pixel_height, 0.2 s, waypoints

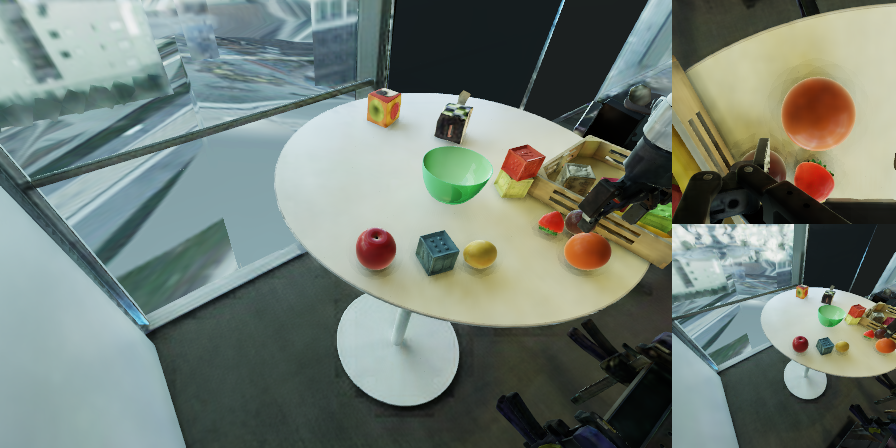R 468 409 395, 0 100 1, -98 0 -22, 88. Camera 511, 0 71 70, 100 1 0

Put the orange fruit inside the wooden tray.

R588246045499497499500
